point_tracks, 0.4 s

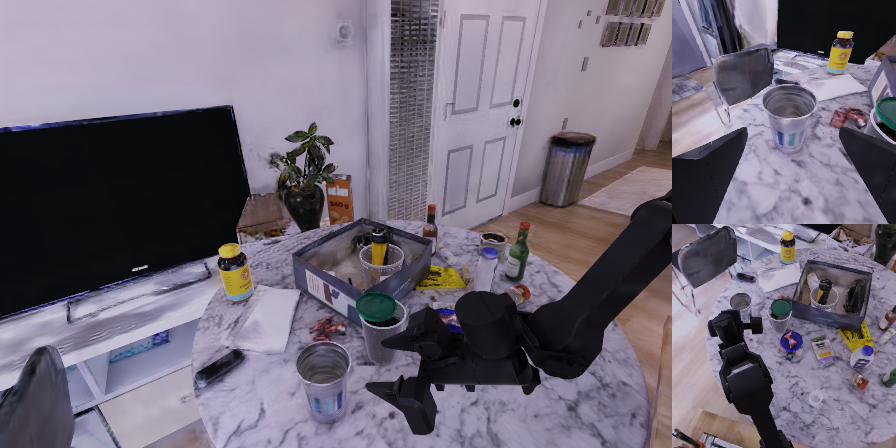R 72 222 515, -84 23 49, 38 -41 83, 85. Camera 582, -5 -90 -43
0: (459.1, 362.7, 0.455)
1: (372.1, 392.1, 0.471)
2: (389.5, 340.7, 0.558)

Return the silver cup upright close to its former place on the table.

done
